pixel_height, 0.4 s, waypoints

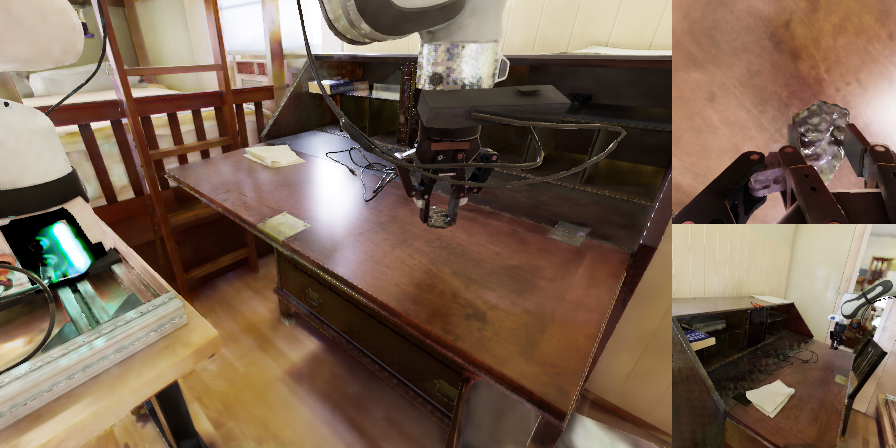R 145 217 424, 3 100 0, -100 3 -4, 37. Camera 274, -1 48 88, 100 2 0

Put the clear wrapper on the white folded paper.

R433188091500500500463
